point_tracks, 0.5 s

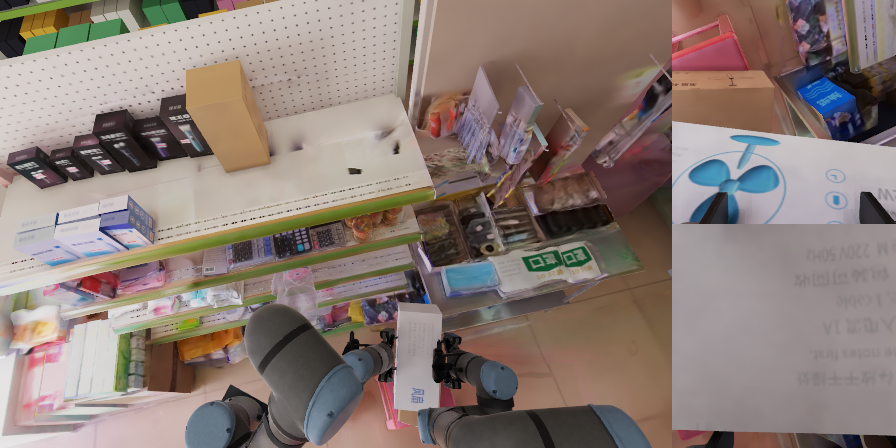R 320 404 1162, -18 15 97, 6 -98 17, 88. L 182 399 1180, 45 18 88, 7 -98 16, 88. Camera 868, -9 -44 -89
0: (459.9, 364.0, 1.046)
1: (440.1, 374.3, 1.153)
2: (440.7, 337.7, 1.171)
10: (381.3, 357.3, 1.075)
11: (395.4, 334.3, 1.189)
12: (394.0, 370.3, 1.171)

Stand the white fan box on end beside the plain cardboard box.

0: (458.3, 359.0, 1.016)
1: (437.9, 367.0, 1.128)
2: (437.8, 330.1, 1.138)
10: (379.5, 355.4, 1.041)
11: (393.6, 328.7, 1.152)
12: (393.3, 365.2, 1.142)
